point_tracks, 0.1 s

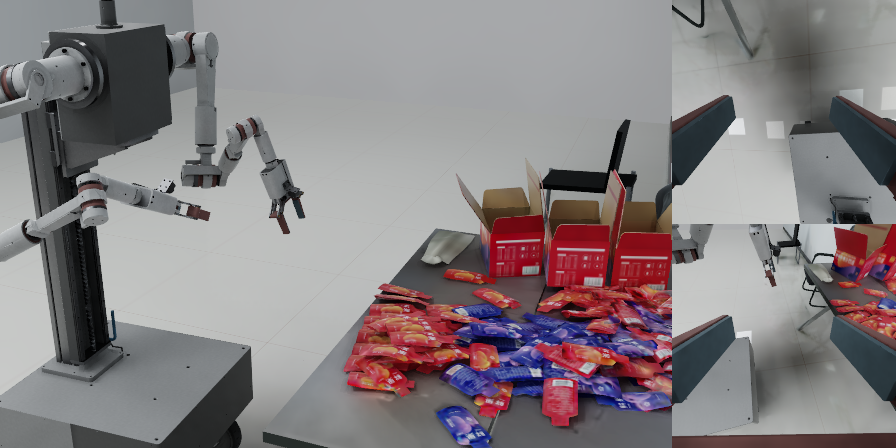R -322 -24 1718, 47 18 87, 85 18 -50, 78. L -117 6 2151, 30 87 40, -46 50 -74, 78. Base. Camera 868, 0 -94 -34
0: (158.3, 202.7, 1.614)
1: (177.7, 209.7, 1.743)
2: (210.5, 217.1, 1.694)
10: (280.7, 188.6, 2.104)
11: (286.0, 234.8, 2.115)
12: (303.2, 217.5, 2.187)
base: (0.000, 0.000, 0.000)

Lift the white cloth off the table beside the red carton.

0: (158.3, 202.7, 1.614)
1: (177.7, 209.7, 1.743)
2: (210.4, 217.1, 1.694)
10: (280.8, 188.6, 2.103)
11: (286.0, 234.8, 2.115)
12: (303.2, 217.5, 2.187)
base: (0.010, 0.000, 0.003)
